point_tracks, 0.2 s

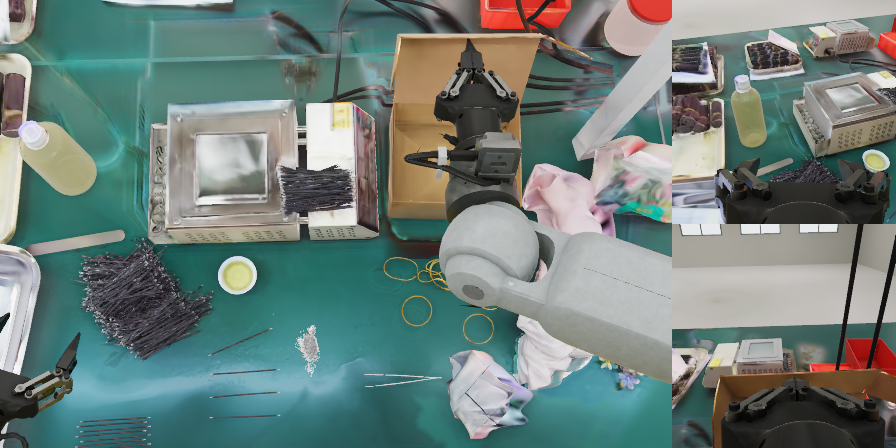R 159 -215 1002, 1 -81 59, 100 1 0, 0. L -350 123 996, 22 -63 75, 96 26 -6, 89. Camera 1212, 0 -24 -97
0: (477.3, 117.9, 0.931)
1: (460.1, 44.2, 1.002)
2: (476.8, 44.4, 1.002)
10: (-10.5, 407.0, 0.907)
11: (85.8, 339.5, 0.993)
12: (-0.8, 314.9, 1.000)

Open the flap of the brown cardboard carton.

0: (476.2, 111.0, 0.933)
1: (459.0, 37.8, 1.003)
2: (475.7, 38.0, 1.003)
